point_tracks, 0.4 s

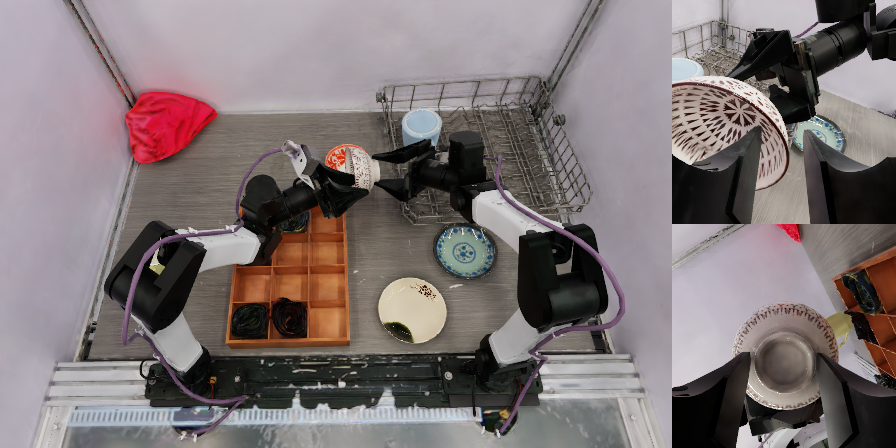R 95 -116 933, -77 -28 58, 8 86 51, 52. L 44 -80 882, 90 -43 5, 36 68 -64, 30. Camera 965, -2 -49 -87
0: (430.4, 182.2, 0.864)
1: (379.9, 154.0, 0.915)
2: (380.7, 185.2, 0.952)
10: (304.2, 210.2, 0.877)
11: (362.9, 192.4, 0.866)
12: (353.2, 177.0, 0.898)

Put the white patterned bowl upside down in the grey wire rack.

0: (467.5, 156.3, 0.852)
1: (427.0, 135.1, 0.938)
2: (429.2, 148.1, 0.956)
10: (295.3, 208.4, 0.885)
11: (353.0, 191.9, 0.895)
12: (341.6, 177.8, 0.927)
